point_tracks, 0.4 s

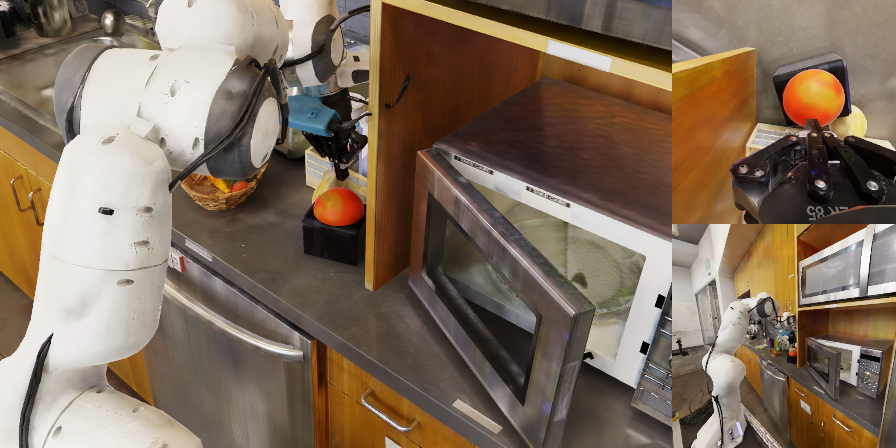R 11 -90 1304, 18 77 61, -78 -26 56, 0. Camera 848, 0 -81 -58
0: (329.6, 111.8, 1.231)
1: (346.9, 173.3, 1.298)
2: (337.7, 170.7, 1.309)

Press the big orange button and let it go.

0: (329.0, 122.0, 1.238)
1: (346.5, 182.0, 1.307)
2: (337.5, 179.2, 1.318)
